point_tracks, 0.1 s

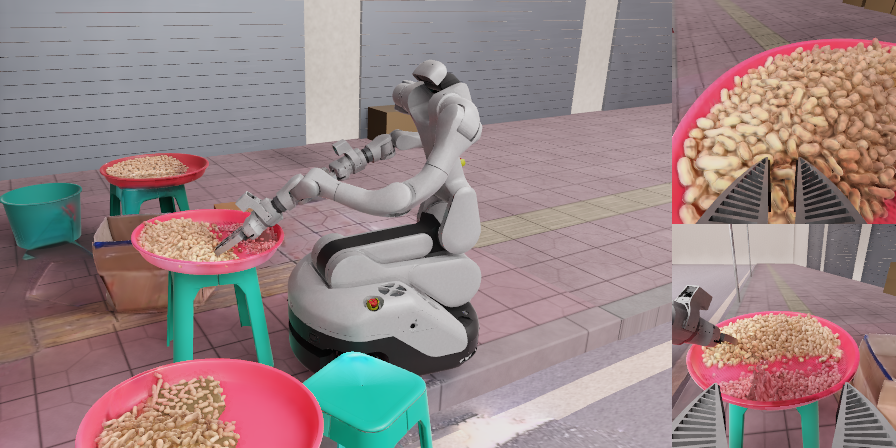R -108 -143 2166, -87 45 -20, -37 -32 87, 119. L -381 83 1936, -79 58 19, -3 -35 94, 26. Camera 1231, 0 -94 -34
0: (334.9, 170.9, 2.191)
1: (312.8, 190.3, 2.106)
2: (300.4, 180.1, 2.227)
10: (247.7, 228.1, 1.914)
11: (220.7, 246.6, 1.958)
12: (218.6, 252.1, 1.915)

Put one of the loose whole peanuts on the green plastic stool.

10: (247.7, 228.2, 1.914)
11: (220.7, 246.8, 1.957)
12: (218.7, 252.0, 1.915)
